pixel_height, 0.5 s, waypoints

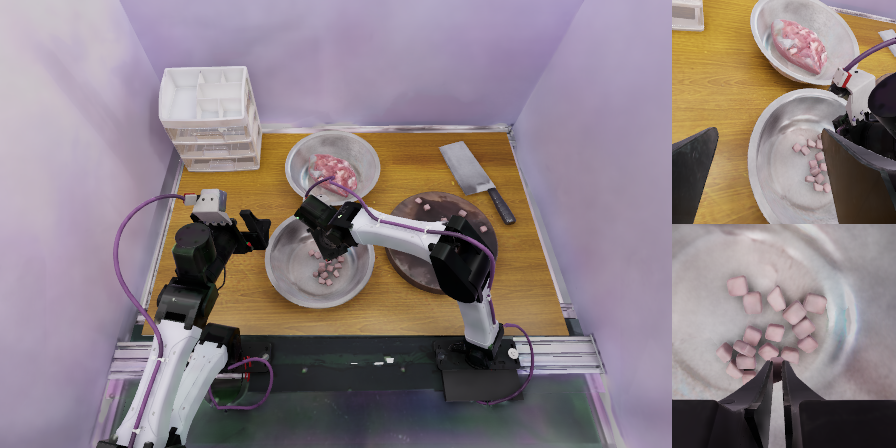R -14 899 425, -18 92 34, 88 -1 48, 7. L -195 717 417, 24 25 94, 94 -30 -16, 86. Camera 965, 0 87 50, 100 0 0

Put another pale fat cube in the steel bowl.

R320254064507501504493 L249221248500500500500
